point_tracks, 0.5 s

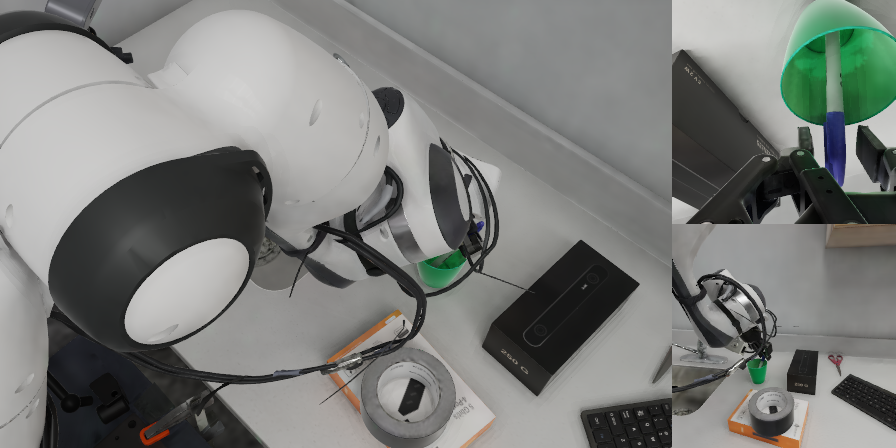R 191 15 958, 45 38 81, -29 -79 54, 34. Camera 897, 0 -56 -83
0: (443.7, 199.5, 0.861)
1: (478.3, 249.7, 0.944)
2: (463.1, 219.2, 0.973)

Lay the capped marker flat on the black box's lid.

0: (444.0, 198.9, 0.861)
1: (473.8, 239.4, 0.952)
2: (468.1, 228.0, 0.963)
